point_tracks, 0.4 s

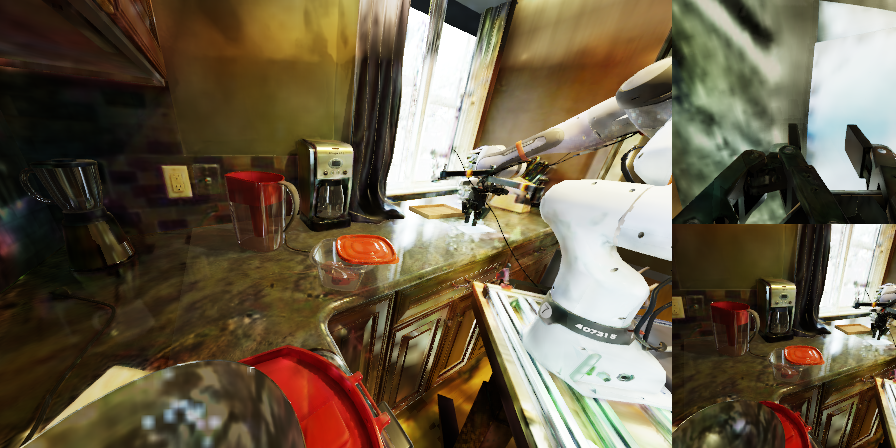R 646 -7 1014, -5 93 36, 26 36 -90, 40. Camera 363, 4 -93 -37
0: (477.6, 198.1, 0.971)
1: (465.3, 220.3, 1.040)
2: (475.7, 224.7, 0.987)

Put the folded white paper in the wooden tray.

0: (475.6, 201.7, 0.980)
1: (466.9, 224.9, 1.033)
2: (470.3, 226.4, 1.015)
